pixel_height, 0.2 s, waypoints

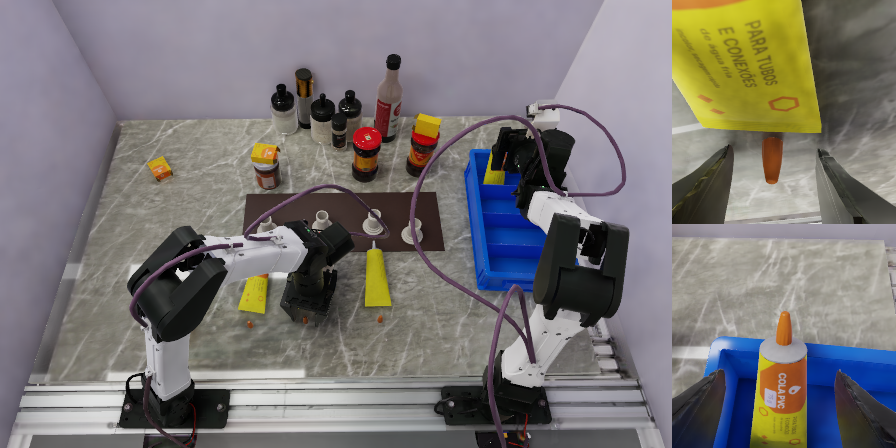R 385 797 700, -3 27 96, 100 0 3, 60. L -61 942 361, 0 100 -1, 97 -1 -26, 48. Camera 957, 0 85 53, 100 0 0

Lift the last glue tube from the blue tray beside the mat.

R509147146502506500499 L305314028499500500499
